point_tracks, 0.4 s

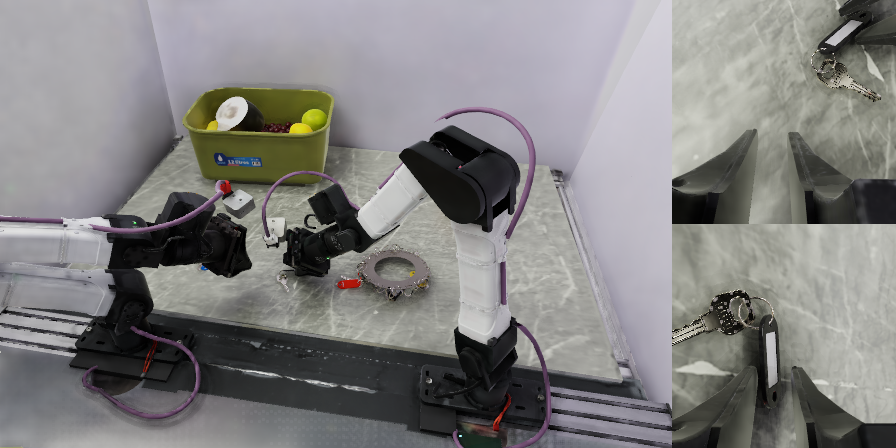R -80 92 978, -71 33 62, 0 -88 47, 20. L -184 72 923, 54 -1 84, 77 40 -50, 18. Camera 705, 0 -78 -62
0: (338.6, 250.5, 0.904)
1: (297.6, 276.2, 0.969)
2: (298.3, 258.9, 0.988)
10: (195.8, 265.0, 0.822)
11: (250.2, 264.3, 0.913)
12: (237.5, 256.1, 0.932)

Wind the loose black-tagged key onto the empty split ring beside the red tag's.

0: (339.1, 251.6, 0.903)
1: (298.1, 275.1, 0.970)
2: (298.6, 262.5, 0.983)
10: (195.8, 265.0, 0.822)
11: (250.1, 264.1, 0.914)
12: (237.7, 256.1, 0.932)
